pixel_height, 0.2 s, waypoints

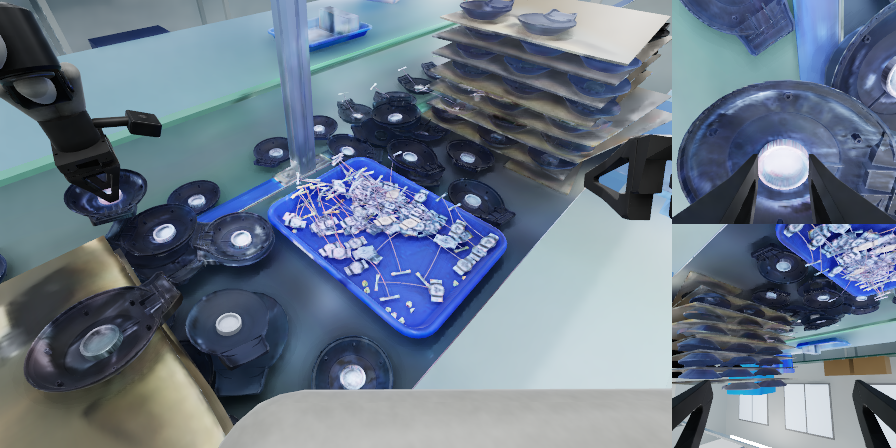R 302 204 261, -5 63 77, -100 -4 -3, 89. L -365 346 413, -1 100 1, 58 1 -82, 31. Base. Camera 466, 0 72 70, 100 0 0

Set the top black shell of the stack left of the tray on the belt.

L099189120499507498493 B500500500
